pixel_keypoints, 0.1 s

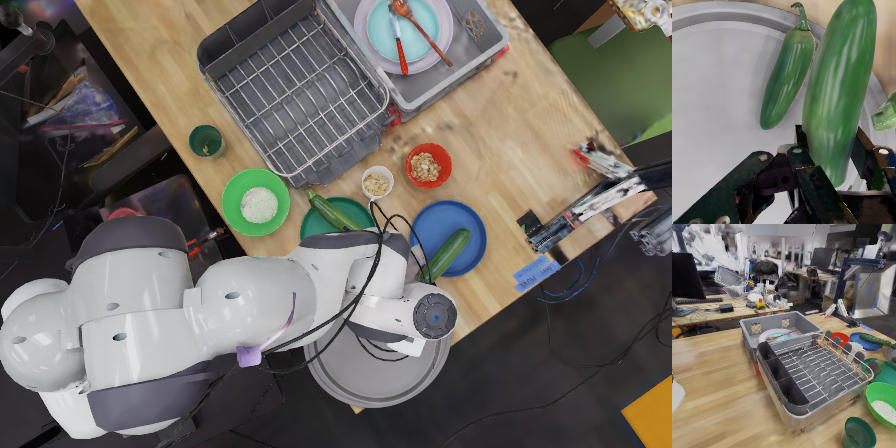R 148 166 1040, 0 8 100, 91 -42 4, 36. Camera 1140, 0 -7 -100

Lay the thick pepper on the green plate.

R535583486528582489535574487
